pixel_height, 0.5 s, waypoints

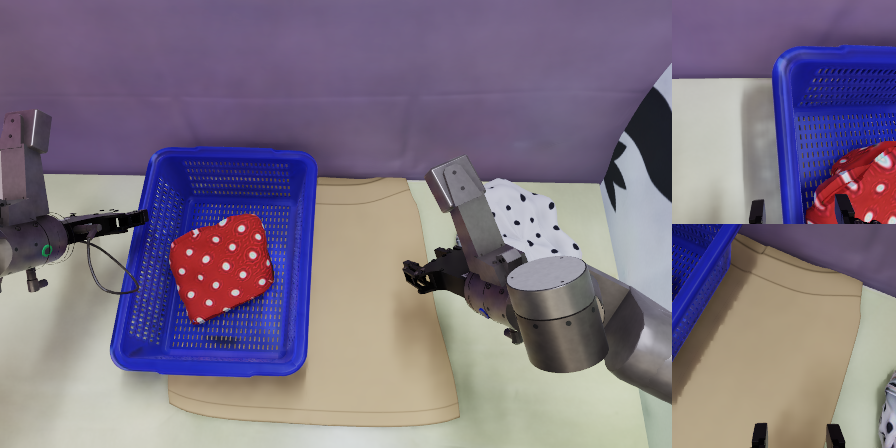R 121 661 247, -29 83 49, 91 7 42, 40. L -301 678 319, 26 80 54, 96 -27 -5, 48. Camera 831, 0 91 42, 100 0 0

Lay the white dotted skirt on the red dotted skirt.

R560236171496502490501 L124218153500500500501
